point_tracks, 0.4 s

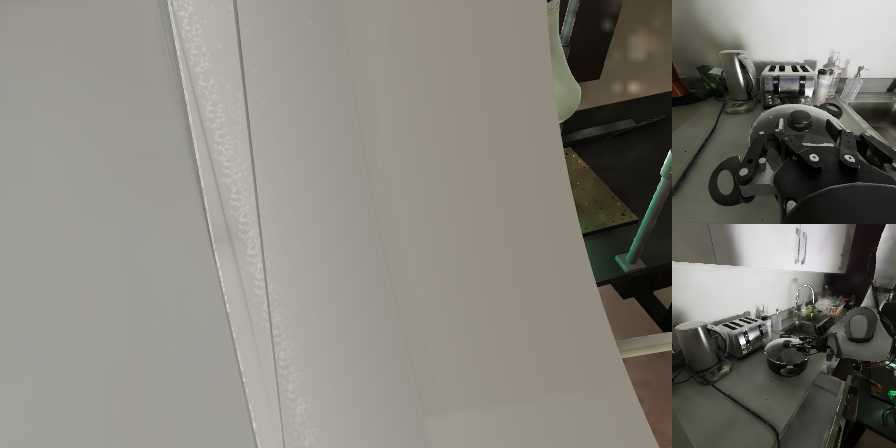R -20 78 1334, -93 37 1, -26 -68 69, 74. Camera 1162, 0 -71 -70
0: (382.4, 241.1, 1.333)
1: (332.1, 281.1, 1.302)
2: (320.1, 246.8, 1.367)

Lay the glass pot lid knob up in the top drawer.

0: (360.4, 257.1, 1.350)
1: (305.9, 284.5, 1.320)
2: (299.7, 264.4, 1.358)
